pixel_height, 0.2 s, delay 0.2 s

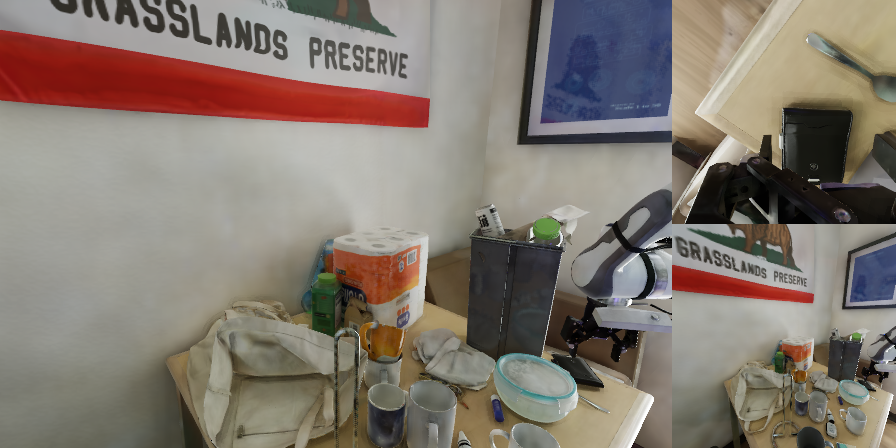R 640 491 758, 4 100 9, -98 2 20, 88. Camera 575, 0 21 98, 100 -1 0

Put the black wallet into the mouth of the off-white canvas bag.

R585366045502501501500
